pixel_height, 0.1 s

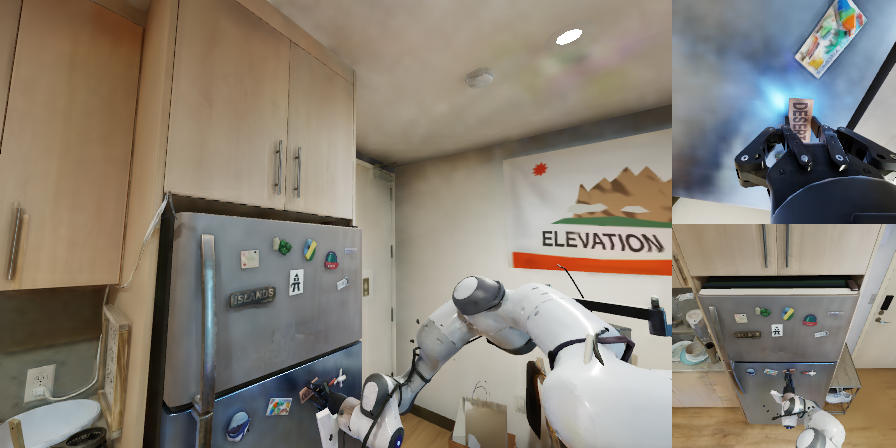R -80 486 993, -72 0 70, -20 -96 -21, 42. Camera 709, 0 -10 99, 100 -1 0

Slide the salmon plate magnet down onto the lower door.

R310393218499500499479
